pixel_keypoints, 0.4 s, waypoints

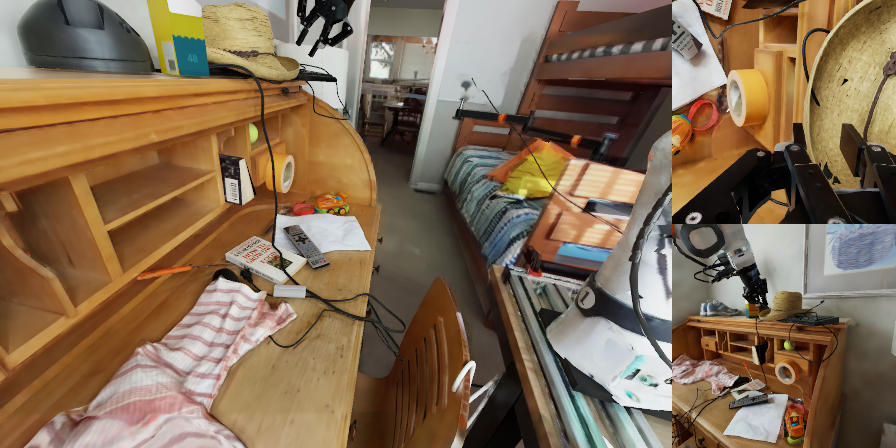R -66 -404 612, -60 64 47, -78 -61 -16, 33. Camera 443, 7 -87 -48

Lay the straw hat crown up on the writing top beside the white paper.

R487201561465285558451264563
